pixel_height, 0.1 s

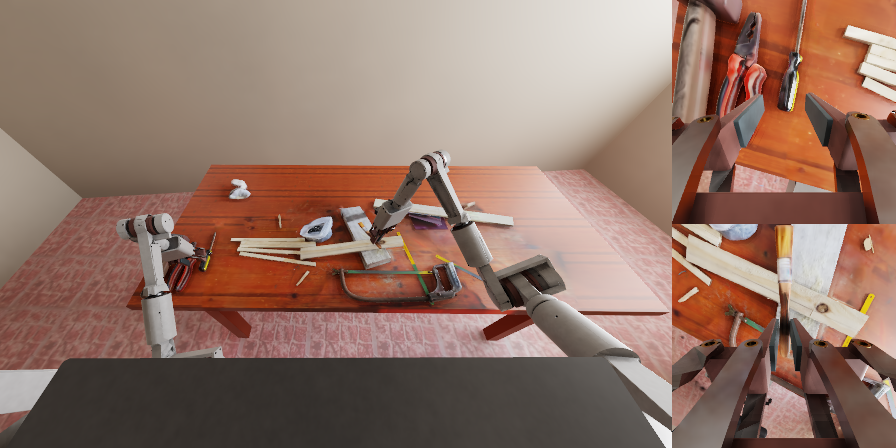R 134 624 458, -17 98 12, 87 9 49, 12. L -496 699 418, -9 95 31, 96 0 29, 47. Base. Camera 768, 0 77 64, 100 0 0

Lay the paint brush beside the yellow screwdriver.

R360240163501502497488 L195261069500500500501 B500500500
